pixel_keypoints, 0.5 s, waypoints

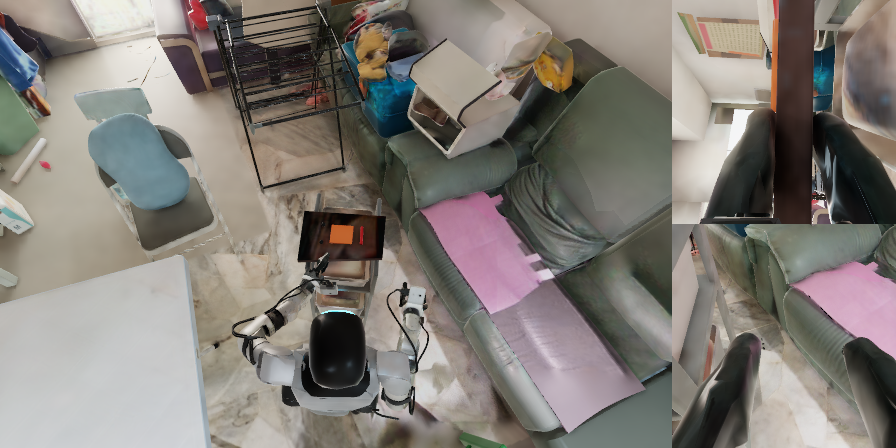R 256 213 1195, 22 -58 79, 97 21 -12, 44. L -35 115 1216, 53 -71 46, 0 54 84, 18. Camera 1941, 1 -53 -84

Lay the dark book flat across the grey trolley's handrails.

R575639500567592500589601499 L470601519491561511491557524
